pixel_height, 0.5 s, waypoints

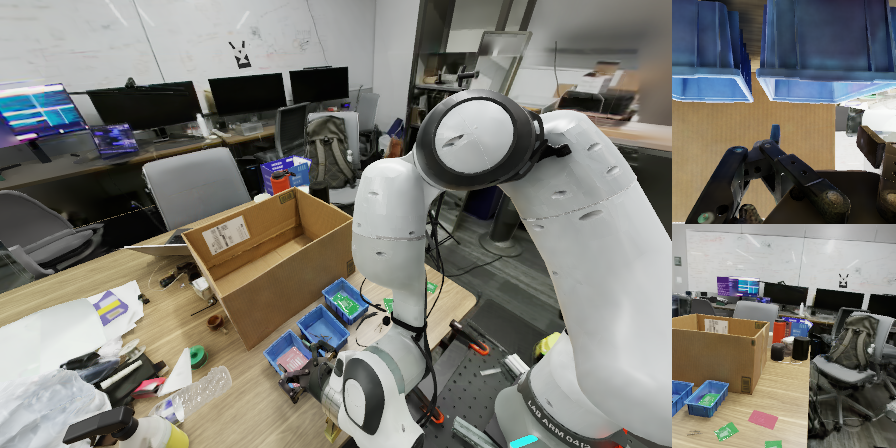R -146 642 314, -69 36 63, -67 0 -74, 70. Camera 738, -3 59 81, 100 5 0

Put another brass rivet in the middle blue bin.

R313346120457515473501
